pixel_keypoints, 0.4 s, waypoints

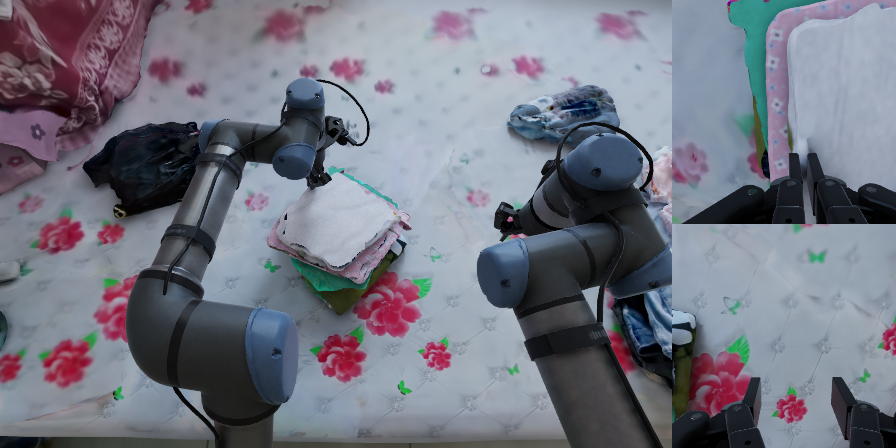R 353 37 769, 8 37 93, 82 50 -27, 50. L -62 -106 1041, 0 48 88, 67 65 -35, 7. Camera 1062, 0 -48 -88

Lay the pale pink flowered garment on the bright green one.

R706494500663514501699543499 L474403514479449514474441511
